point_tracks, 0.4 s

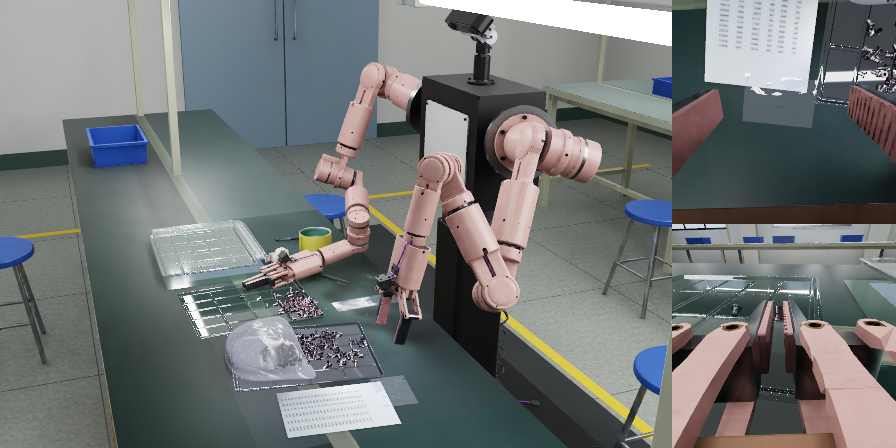R -218 153 1986, -85 30 -44, -52 -29 80, 7. L 102 211 1510, -23 94 24, -34 -30 89, 81. Camera 837, 0 -94 -34
0: (291.2, 268.9, 2.039)
1: (252.2, 286.3, 1.975)
2: (247.5, 282.5, 1.997)
10: (404.6, 276.1, 1.481)
11: (378.8, 323.1, 1.555)
12: (399.9, 345.8, 1.465)

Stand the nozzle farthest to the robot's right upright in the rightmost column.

0: (291.3, 269.0, 2.038)
1: (253.3, 287.2, 1.970)
2: (246.6, 281.8, 2.001)
10: (404.8, 276.2, 1.482)
11: (378.9, 323.3, 1.555)
12: (400.0, 346.0, 1.465)
